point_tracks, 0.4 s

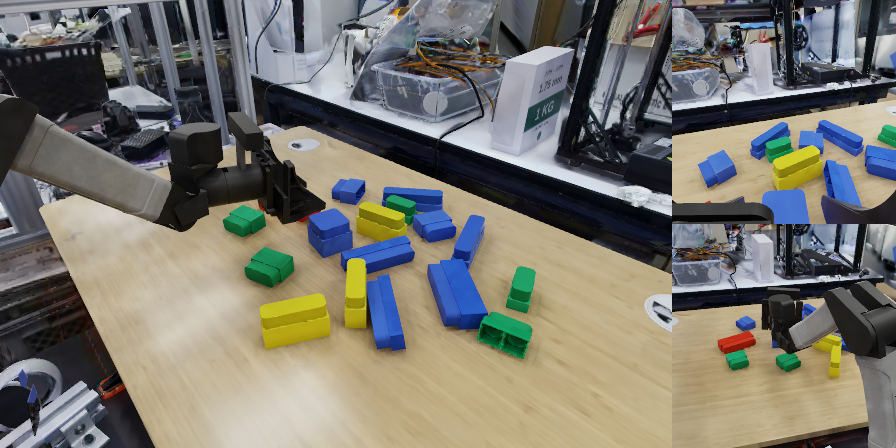R -46 -48 728, 88 -19 43, 46 51 -73, 74. Camera 468, -4 -84 -54
0: (241.1, 208.2, 0.677)
1: (298.6, 184.0, 0.762)
2: (321.2, 209.1, 0.694)

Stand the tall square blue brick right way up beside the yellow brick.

0: (241.0, 203.4, 0.675)
1: (298.9, 178.3, 0.758)
2: (321.4, 204.1, 0.690)
